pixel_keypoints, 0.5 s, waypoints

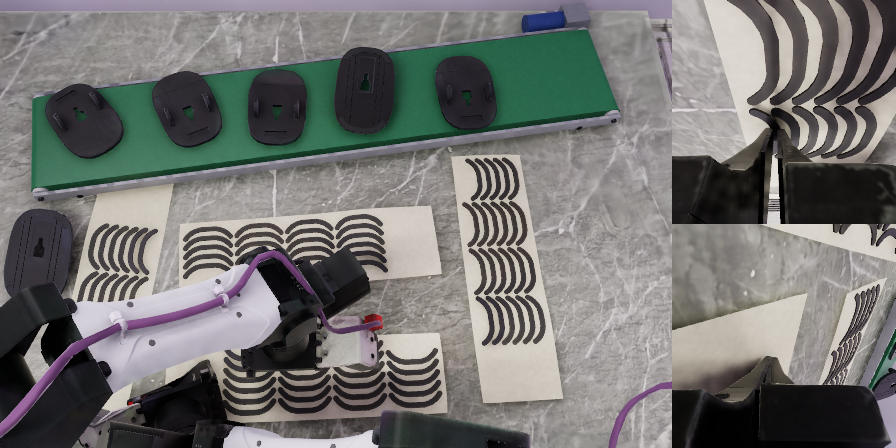R -171 184 840, -34 -30 89, -15 -92 -37, 0. L -99 167 849, -4 41 91, 4 91 -41, 4. Camera 863, 2 -39 -92

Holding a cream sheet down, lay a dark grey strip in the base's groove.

R385799509370731509367711510 L407632447429673460429649456
